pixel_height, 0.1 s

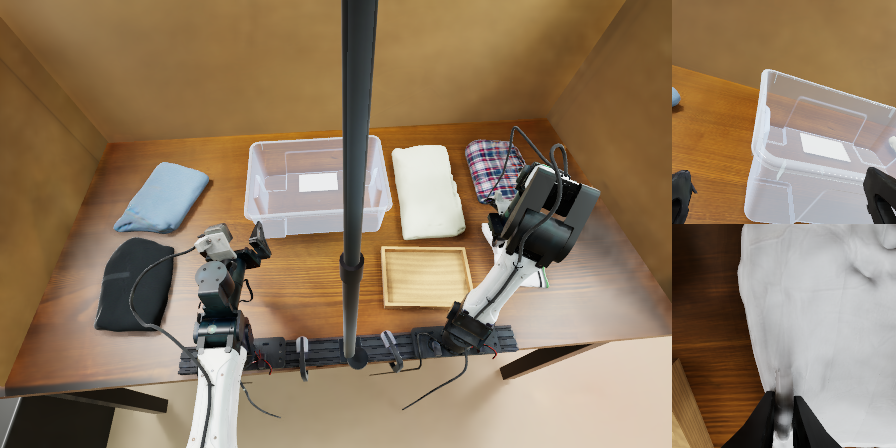R 429 823 461, -4 100 -8, 100 3 -8, 9. L -230 692 424, 0 8 100, 95 -32 3, 94. Camera 874, -1 84 54, 100 1 0

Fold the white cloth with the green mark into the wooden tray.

R502240100509481496491 L240231182
